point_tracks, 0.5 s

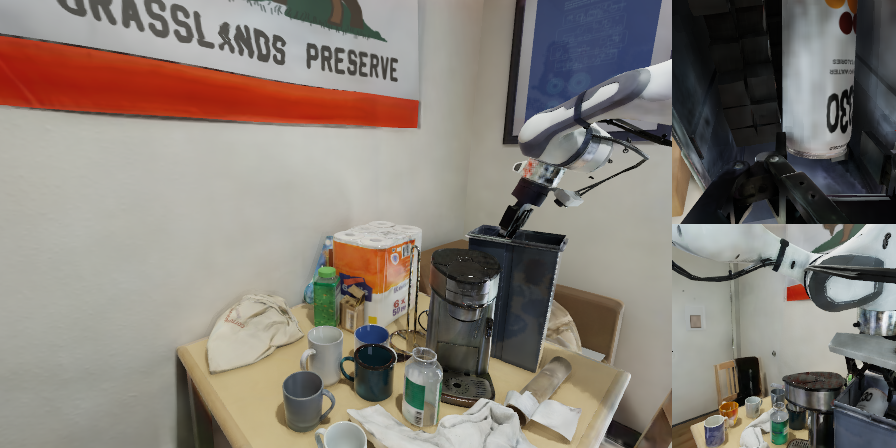R 460 40 894, -31 88 37, -71 4 -70, 59. Camera 575, 0 -98 -21
0: (527.0, 199.0, 0.850)
1: (508.8, 237.6, 0.922)
2: (498.7, 239.6, 0.867)

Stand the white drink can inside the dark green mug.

0: (523.9, 204.1, 0.859)
1: (506.2, 241.7, 0.932)
2: (495.9, 244.3, 0.876)
